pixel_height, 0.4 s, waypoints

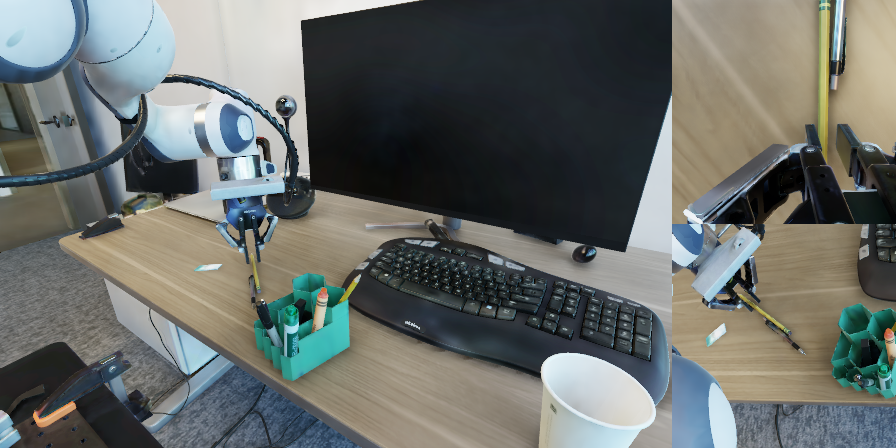R -197 362 702, 5 99 -17, -95 -1 -30, 20. Camera 388, -2 38 92, 100 4 0

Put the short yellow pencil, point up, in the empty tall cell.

R253263012500500500499
